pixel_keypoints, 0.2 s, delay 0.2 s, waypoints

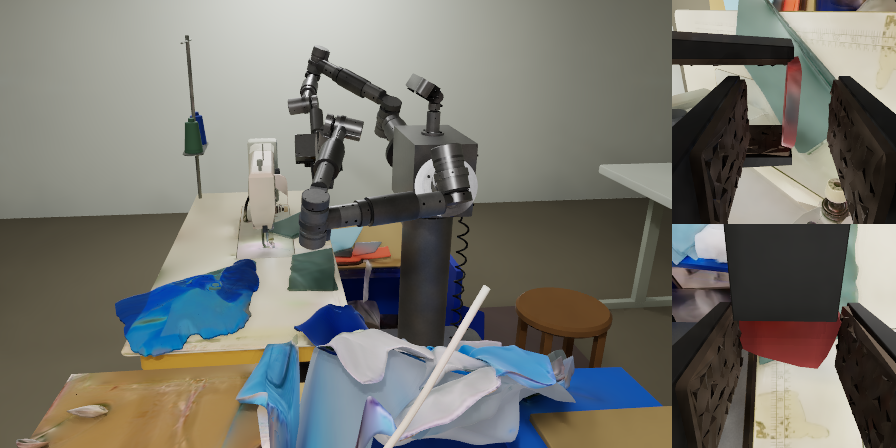R -47 -131 1830, 7 91 -42, -99 3 -11, 34. L -42 -132 1800, -8 43 90, 7 90 -43, 28. Camera 951, 0 -94 -34

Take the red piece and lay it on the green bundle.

R483388500493437500477437500 L489404500487442501486428498
